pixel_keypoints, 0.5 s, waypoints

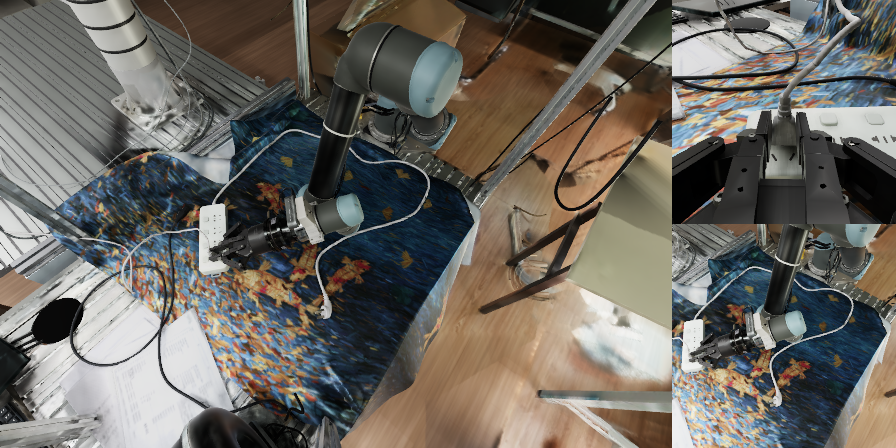R -315 78 758, -94 31 16, -19 -85 49, 20. Camera 761, 4 -49 -87

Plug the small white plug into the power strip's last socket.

R423527516384553523384542510
